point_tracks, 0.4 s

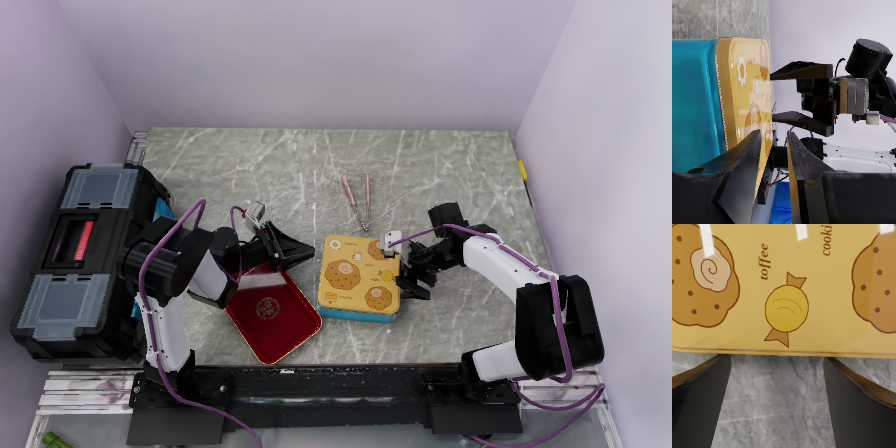R 155 130 995, -65 36 67, 10 -84 54, 70. L -65 60 978, 89 -32 32, 14 -48 -87, 22. Camera 979, 3 -52 -86
0: (445.7, 265.1, 0.914)
1: (402.9, 298.4, 0.970)
2: (403.3, 263.2, 1.019)
10: (257.2, 269.0, 0.939)
11: (308.1, 246.4, 0.960)
12: (306.6, 254.3, 0.996)

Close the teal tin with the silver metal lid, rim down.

0: (444.6, 263.5, 0.913)
1: (401.1, 295.9, 0.971)
2: (402.3, 260.6, 1.018)
10: (255.1, 273.3, 0.940)
11: (306.4, 251.7, 0.964)
12: (304.6, 259.9, 0.999)
